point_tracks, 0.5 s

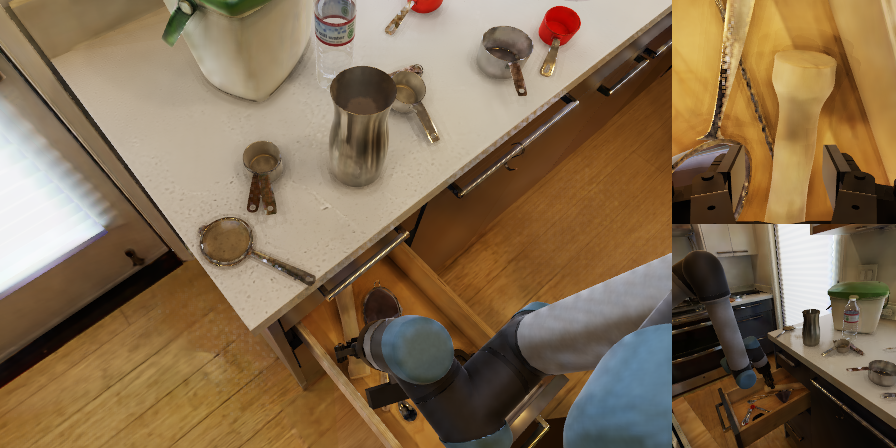R 51 214 772, -16 24 96, -96 20 -21, 44. Camera 552, 0 -46 -89
0: (382.1, 344.8, 0.658)
1: (381.1, 338.6, 0.779)
2: (347.6, 347.9, 0.765)

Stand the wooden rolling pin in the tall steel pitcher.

0: (383.0, 344.5, 0.660)
1: (379.5, 338.7, 0.782)
2: (345.3, 343.7, 0.767)
